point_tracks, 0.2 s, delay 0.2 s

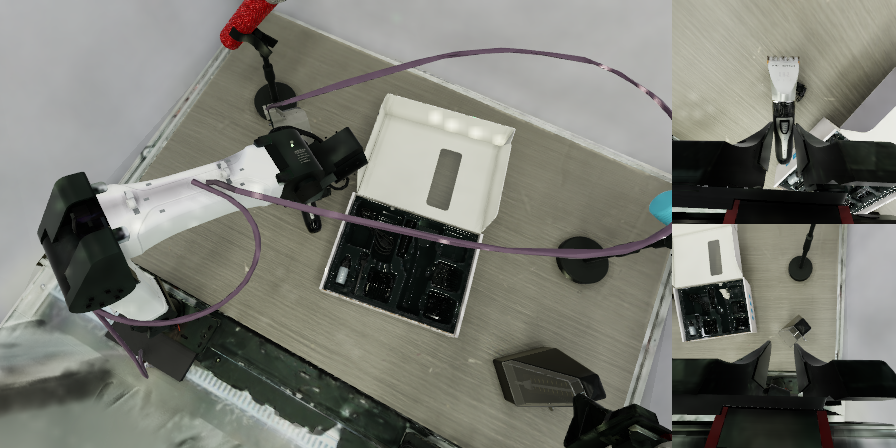R 321 230 441, 35 -49 80, 89 44 -12, 39. L -64 -69 708, -15 -23 96, 96 -28 8, 33. Camera 770, -1 -26 -97
0: (630.0, 527.8, 0.345)
1: (577.4, 401.3, 0.444)
2: (625.1, 426.0, 0.437)
10: (308.0, 198.7, 0.593)
11: (316.3, 184.8, 0.710)
12: (290.2, 192.2, 0.706)

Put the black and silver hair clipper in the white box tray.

0: (630.1, 527.7, 0.345)
1: (577.3, 401.1, 0.444)
2: (625.3, 426.1, 0.437)
10: (323.6, 205.0, 0.514)
11: (325.1, 190.9, 0.631)
12: (313.7, 193.0, 0.630)
